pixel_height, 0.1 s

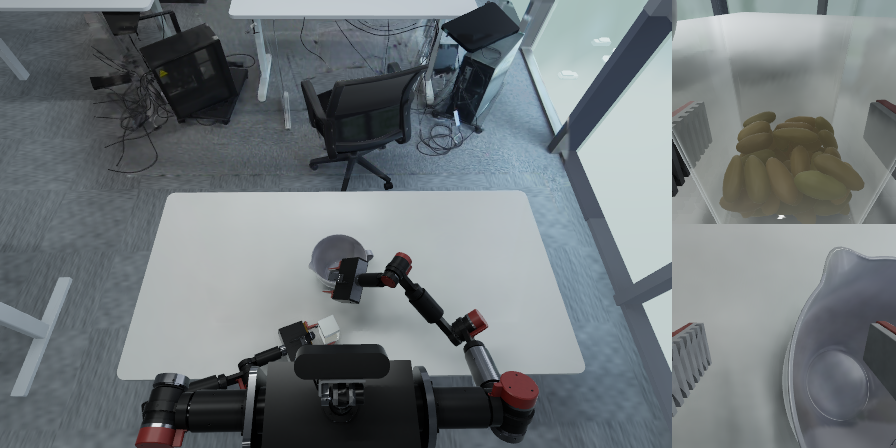R -12 1197 519, -59 75 31, 24 -21 95, 70. L -21 1330 375, 90 18 41, 41 -1 -91, 70. Camera 1369, 1 85 53, 100 -1 0

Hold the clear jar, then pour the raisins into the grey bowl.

R330281169500500500499 L327333040501500499461
